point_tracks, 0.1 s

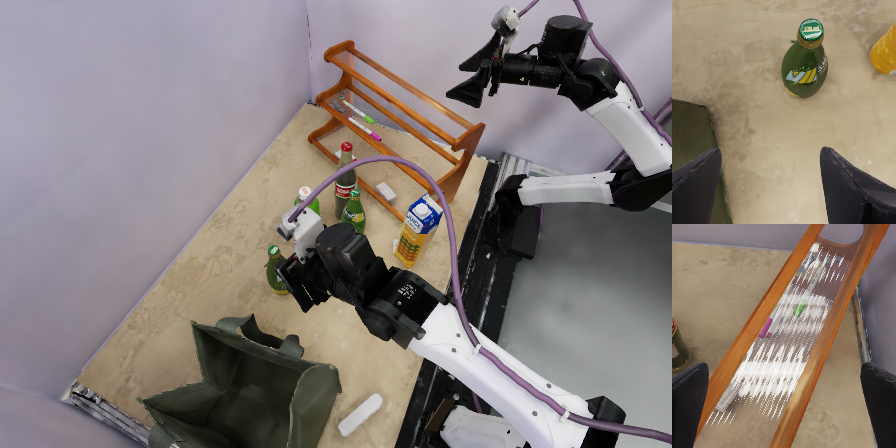R 275 -327 797, -88 -27 39, 43 -80 41, 90. L -63 90 646, -65 -14 75, 64 -63 44, 59. Camera 874, 0 -56 -83
0: (516.1, 84.5, 0.750)
1: (451.1, 94.0, 0.774)
2: (465.5, 62.9, 0.820)
10: (345.7, 292.8, 0.556)
11: (315.9, 259.2, 0.663)
12: (286.1, 289.0, 0.628)

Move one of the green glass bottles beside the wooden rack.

10: (333.8, 276.8, 0.574)
11: (306.6, 244.3, 0.679)
12: (276.8, 272.2, 0.646)
